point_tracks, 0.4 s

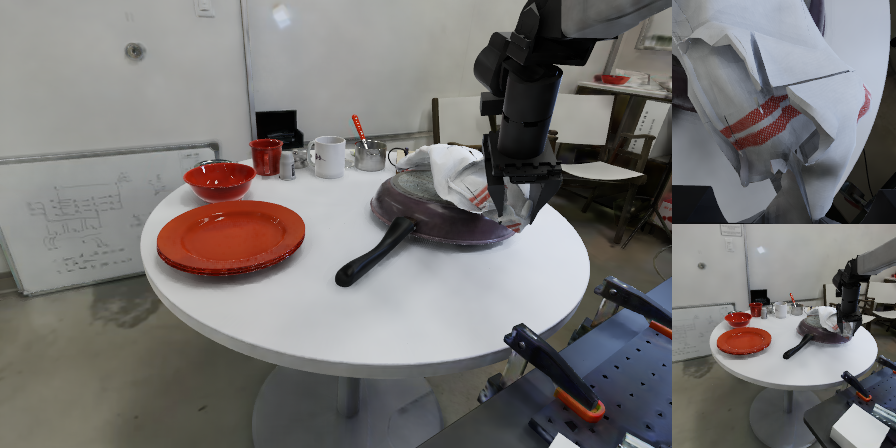R 258 -11 537, 19 68 71, 97 0 -26, 35. Camera 361, 3 -88 -47
0: (530.0, 147.5, 0.452)
1: (494.2, 216.4, 0.544)
2: (536.0, 216.2, 0.530)

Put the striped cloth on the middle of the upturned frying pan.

0: (515.2, 146.6, 0.476)
1: (493.9, 212.1, 0.565)
2: (508.1, 211.9, 0.560)
